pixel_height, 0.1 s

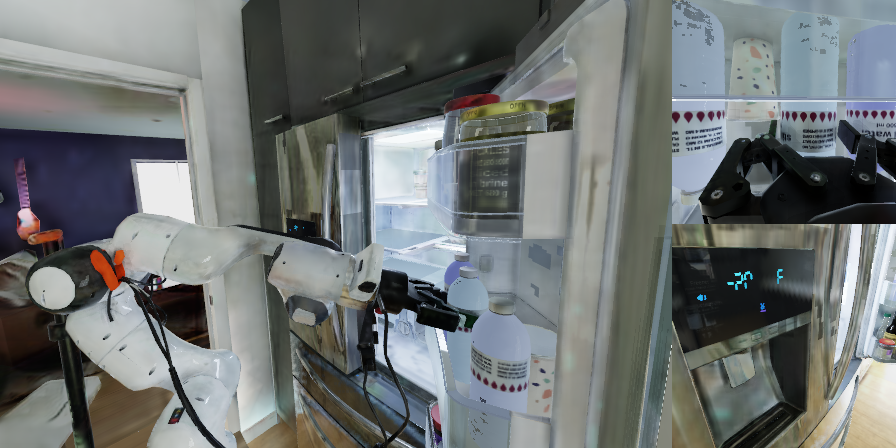R 215 228 450, 96 28 -6, 6 0 100, 76. Camera 661, -1 15 99, 100 4 0

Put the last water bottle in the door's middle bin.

R449309436500500499501
